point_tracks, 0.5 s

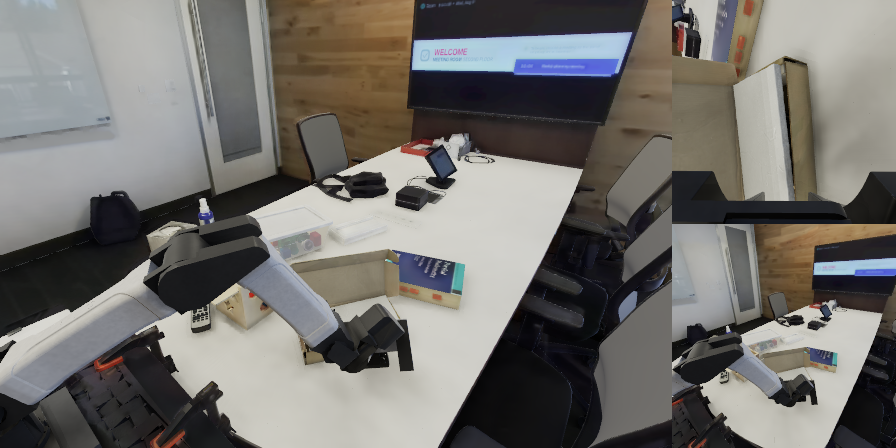R 26 268 752, 21 20 96, 10 97 -23, 44. Camera 652, -1 -89 -46
0: (336.1, 350.2, 0.637)
1: (345.8, 327.0, 0.759)
2: (348.8, 356.2, 0.745)

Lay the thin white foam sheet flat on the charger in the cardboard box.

0: (319.6, 314.9, 0.572)
1: (335.4, 298.1, 0.698)
2: (345.3, 344.1, 0.659)
